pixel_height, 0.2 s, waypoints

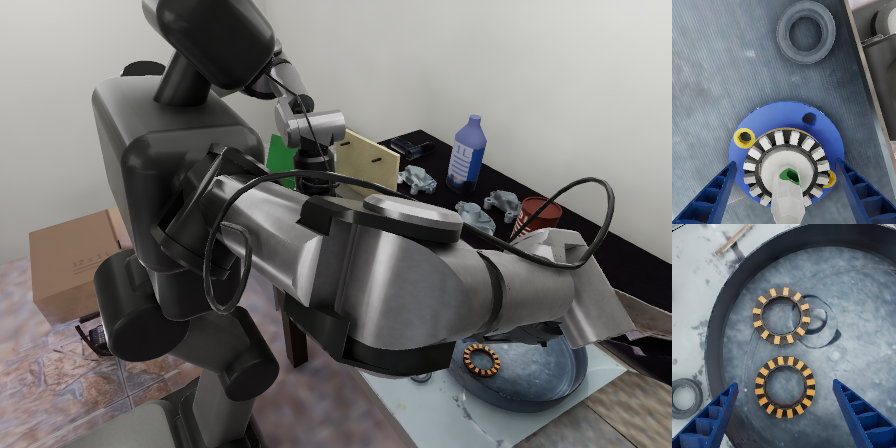R 264 590 429, -2 91 42, 100 1 4, 75. L -41 624 715, 5 98 -19, -98 1 -22, 78. Camera 659, 0 62 79, 100 0 0

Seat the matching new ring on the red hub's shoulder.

R489339068500500500501 L317236059500500500501
